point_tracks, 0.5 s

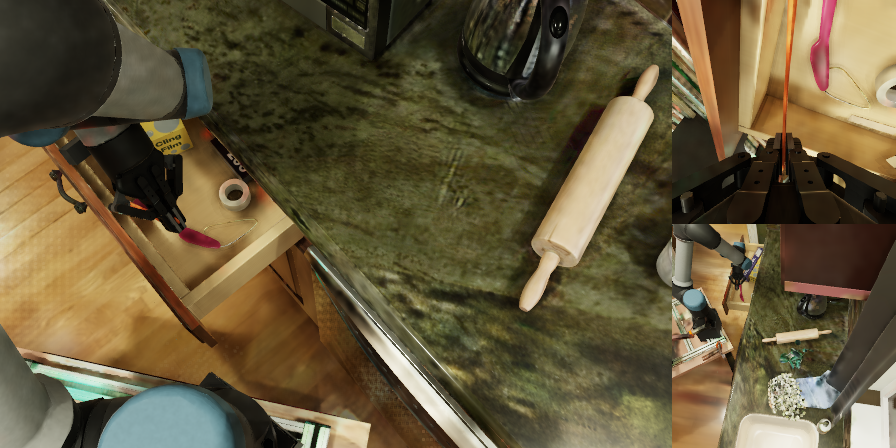R -236 -6 898, 40 75 52, 56 -65 51, 3. Camera 798, 0 -35 -94
0: (125.4, 152.4, 0.835)
1: (167.4, 225.0, 0.892)
2: (178.4, 214.7, 0.904)

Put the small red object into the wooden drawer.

0: (132.1, 153.1, 0.837)
1: (172.9, 224.7, 0.897)
2: (182.2, 215.7, 0.907)
